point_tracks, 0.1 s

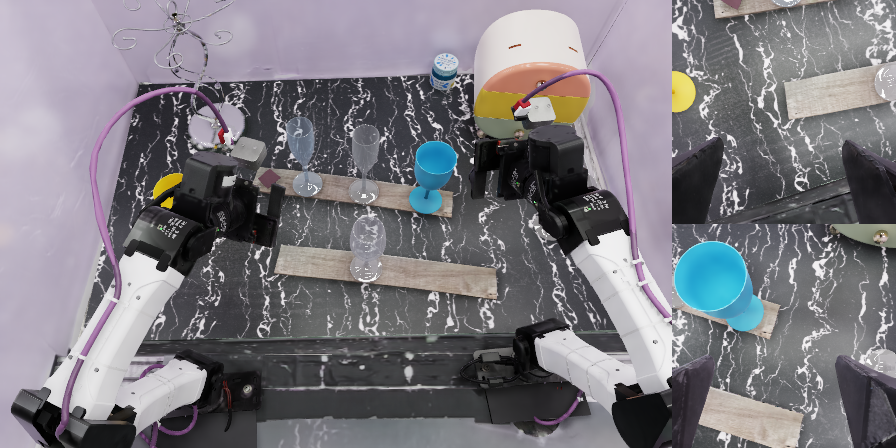R 286 -93 854, -12 -48 87, 99 -12 7, 90. L -147 -12 835, 24 -25 94, 95 26 -17, 90. Camera 962, -3 -47 -88
0: (530.6, 200.9, 0.749)
1: (468.4, 174.6, 0.850)
2: (529.1, 167.8, 0.858)
10: (217.6, 236.5, 0.722)
11: (280.2, 225.5, 0.825)
12: (221.1, 209.0, 0.844)

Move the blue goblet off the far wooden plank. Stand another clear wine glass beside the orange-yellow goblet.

0: (513.1, 191.9, 0.760)
1: (449.4, 166.1, 0.854)
2: (508.3, 154.5, 0.866)
10: (232.2, 236.5, 0.714)
11: (295.5, 228.8, 0.815)
12: (236.7, 208.6, 0.837)
